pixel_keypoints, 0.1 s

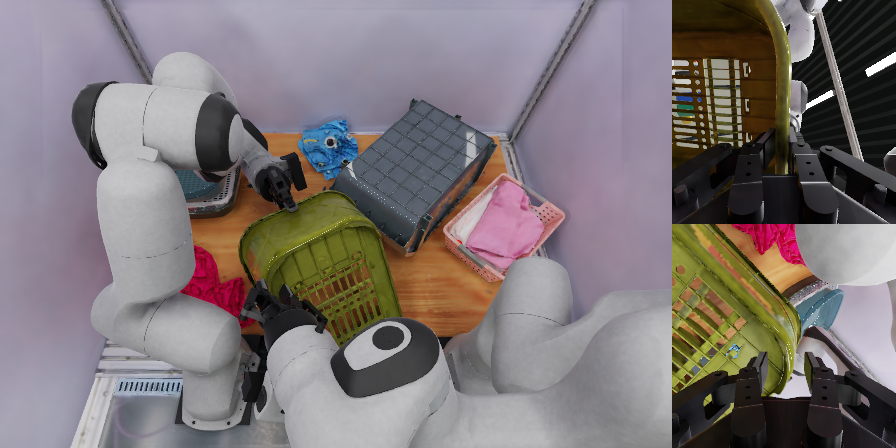R -101 110 591, -37 -34 86, -83 -30 -47, 34. L -91 -31 757, 43 48 -77, -20 -78 -60, 11. Camera 953, -1 -50 -86

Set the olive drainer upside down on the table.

R452653528449598526417586522 L437445503451476508453488500
